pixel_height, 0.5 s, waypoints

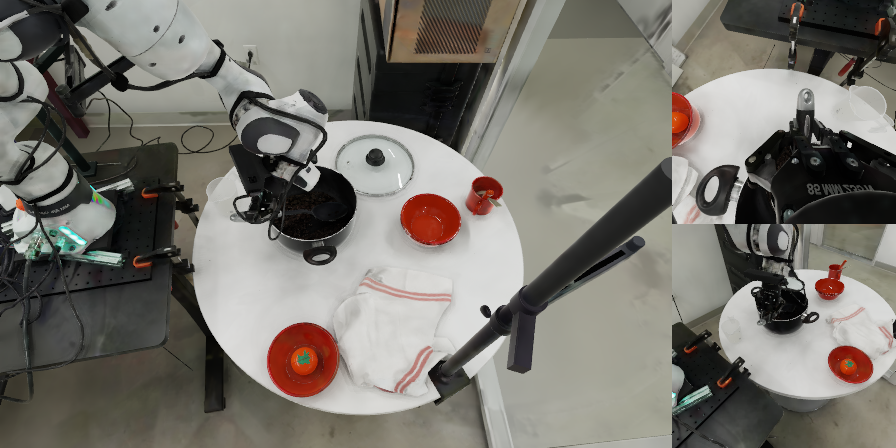R -200 803 534, -47 86 -21, -40 1 92, 29. Camera 939, 0 85 53, 100 0 0

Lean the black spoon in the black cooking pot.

R254212140500499501526
